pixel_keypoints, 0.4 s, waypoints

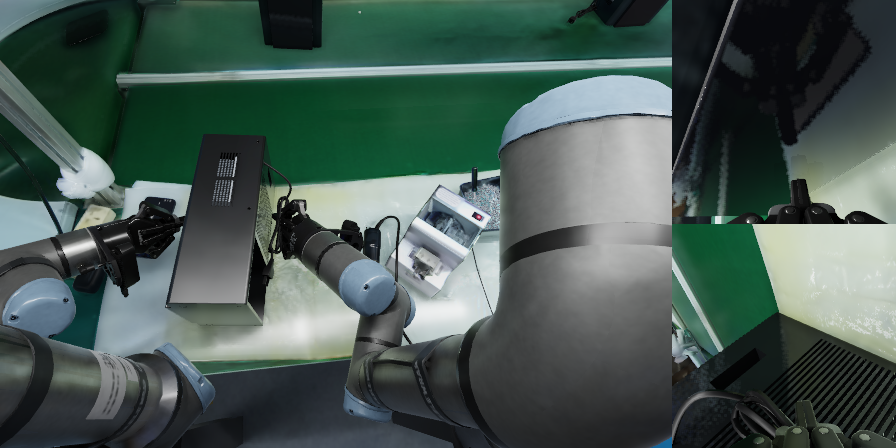R -122 -14 724, -56 -36 74, -19 93 31, 1. L -320 -8 728, 68 -30 67, -17 83 54, 1. Camera 753, 5 -45 -89

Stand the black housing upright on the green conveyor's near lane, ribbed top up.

R472500493445483509443493501 L289509479350501493351492502
